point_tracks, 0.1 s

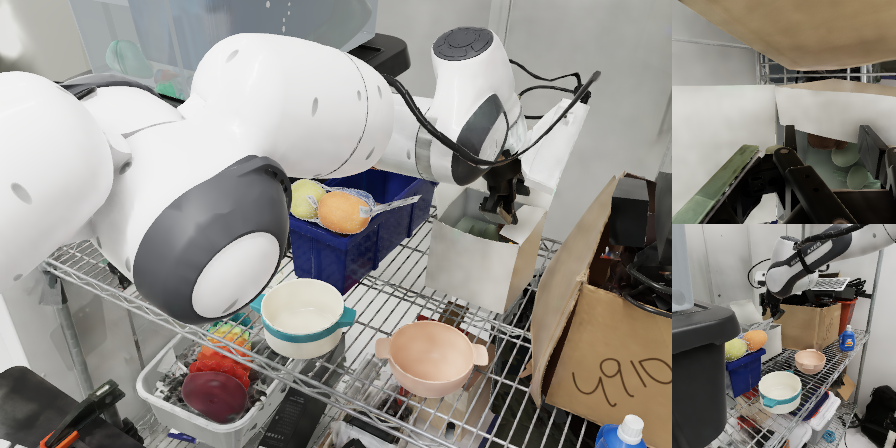R 280 -30 956, 40 51 76, -45 83 -32, 50. Camera 672, 0 -83 -55
0: (501.0, 158.8, 0.865)
1: (524.1, 186.4, 0.967)
2: (508.1, 223.2, 0.945)

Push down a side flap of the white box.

0: (504.5, 162.6, 0.870)
1: (527.0, 187.9, 0.973)
2: (511.4, 225.1, 0.951)
